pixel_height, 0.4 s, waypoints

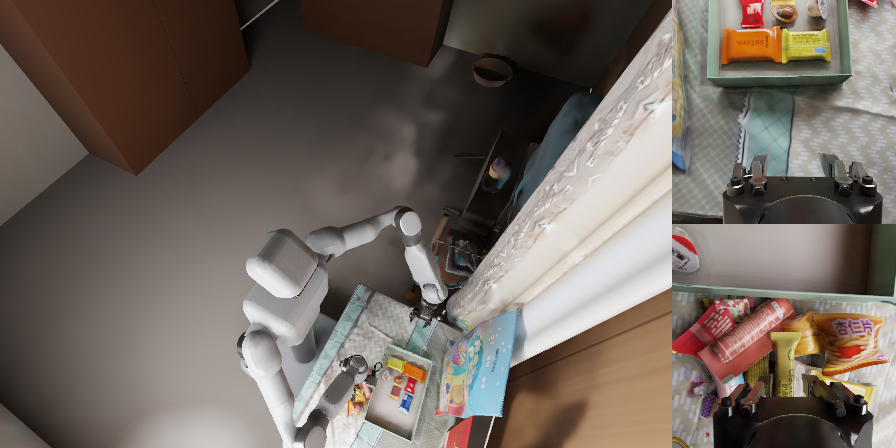R 75 1830 260, -3 99 -10, -32 -10 -94, 33. L 388 1728 528, -10 98 -17, -92 -2 40, 56. Camera 1858, 0 84 54, 100 0 0

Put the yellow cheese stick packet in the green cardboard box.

R352389028500499500491 L417325130500500500501
